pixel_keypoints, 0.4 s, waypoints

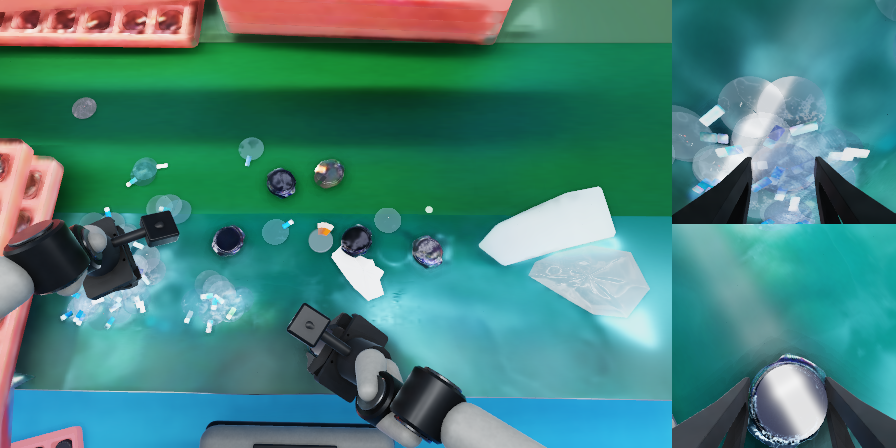R -20 175 759, -50 -4 86, 53 -80 27, 46. L -321 74 785, 2 34 94, 45 84 -31, 39. Camera 794, -2 -32 -95

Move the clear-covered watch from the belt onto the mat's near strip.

R530711506474704506496650504 L252542509295595510284550507
